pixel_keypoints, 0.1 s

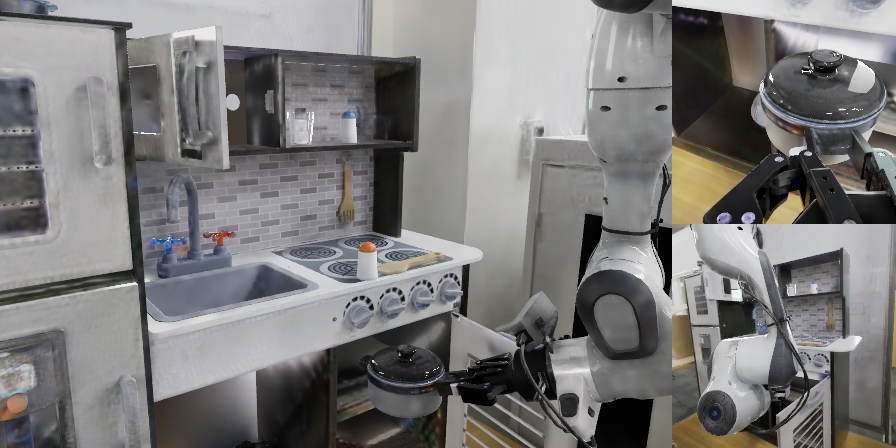R 176 247 836, -79 27 55, 53 -17 83, 33. Camera 273, 0 -98 -21

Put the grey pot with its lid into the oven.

R665732522593744547599737513
